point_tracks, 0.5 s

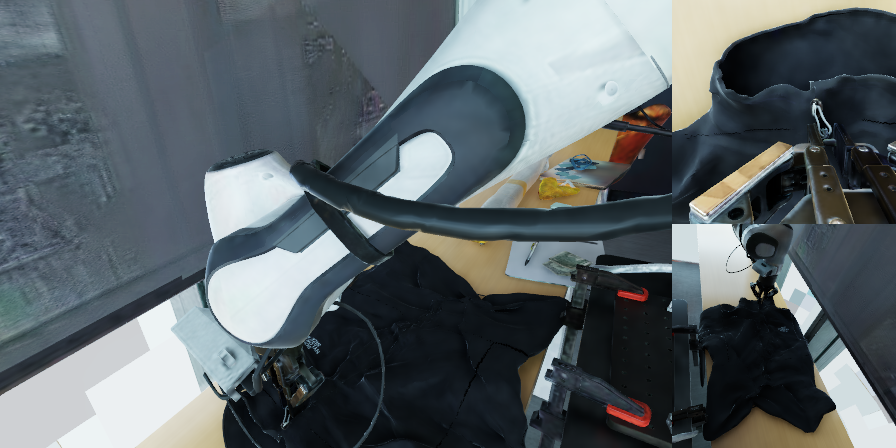R -61 246 519, 10 91 41, -69 -24 68, 15. Camera 511, -9 -91 -41
0: (277.9, 333.4, 0.470)
1: (299.5, 408.9, 0.507)
2: (284.1, 394.9, 0.531)

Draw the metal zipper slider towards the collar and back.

0: (322.1, 312.9, 0.520)
1: (335.3, 380.3, 0.562)
2: (326.3, 373.5, 0.576)
